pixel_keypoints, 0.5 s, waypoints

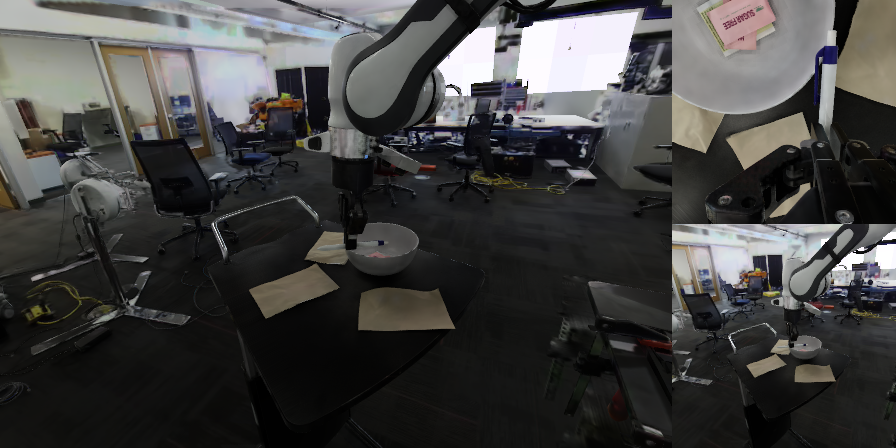R 28 35 613, -1 92 40, 20 39 -90, 9. Camera 401, -5 -91 -42

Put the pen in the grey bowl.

R553429647543505626547510644
